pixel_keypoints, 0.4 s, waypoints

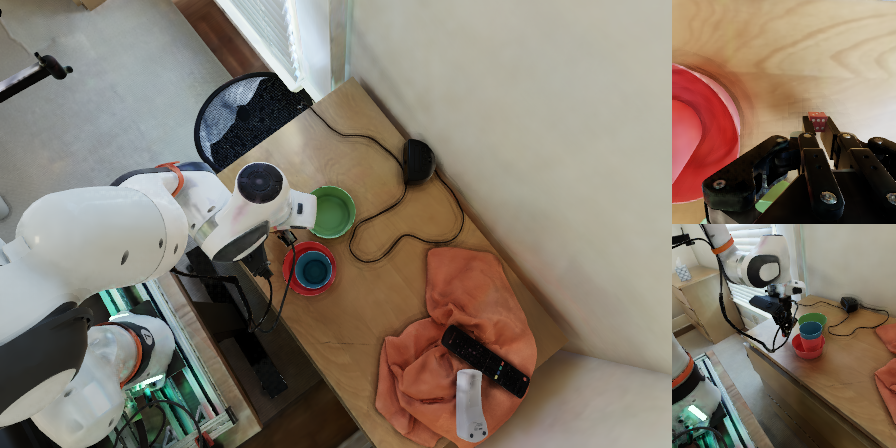R -136 7 1046, -6 21 98, -63 -77 13, 14. Camera 1065, 0 -16 -99

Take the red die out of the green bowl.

R439487515444511514439501512
